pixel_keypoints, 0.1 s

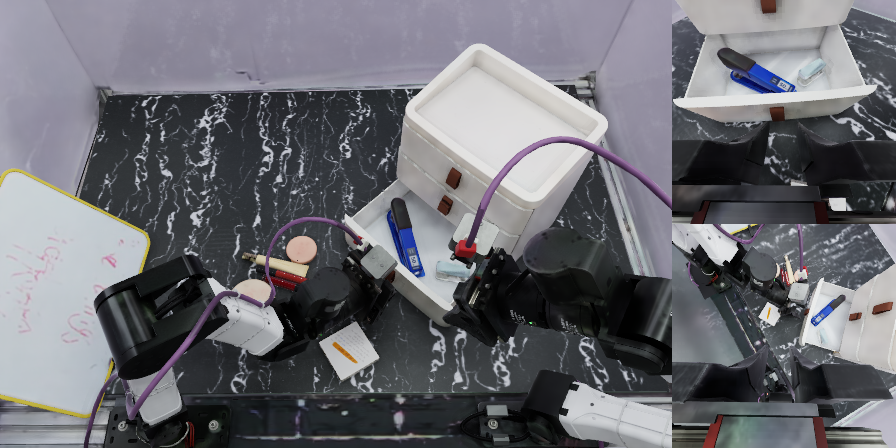R 157 103 718, -69 -4 73, 50 -75 43, 35. L 84 106 984, 73 -36 58, 64 66 -39, 44. Camera 950, -3 -51 -86

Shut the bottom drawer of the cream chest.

R707641500610646499629591501 L517605518577576513550539514
